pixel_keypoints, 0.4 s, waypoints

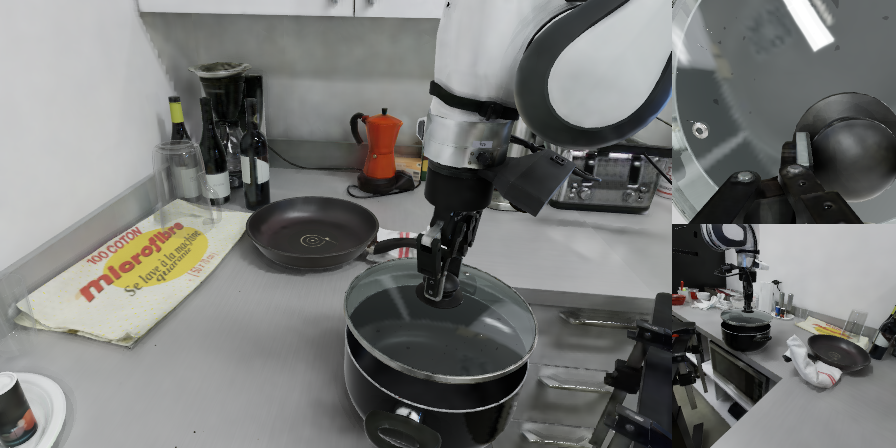R 137 75 534, -2 89 45, -63 34 -70, 47. Camera 502, 2 -89 -45

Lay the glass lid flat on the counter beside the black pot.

R623448485614572461604587513
